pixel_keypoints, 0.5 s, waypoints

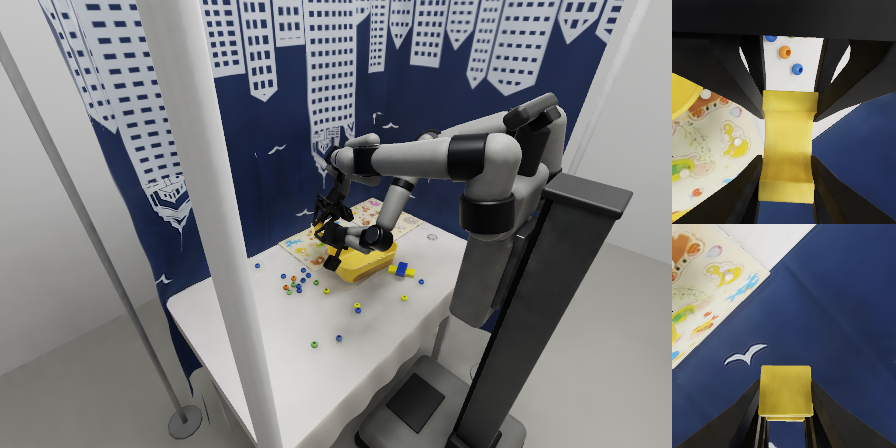R -51 37 1084, -69 0 73, -68 -34 -65, 29. L -59 2 1111, -54 83 16, -68 -31 -67, 30. Camera 772, 0 -84 -55

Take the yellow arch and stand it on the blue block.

R510519500489520497480515503 L501456500475497495490505505
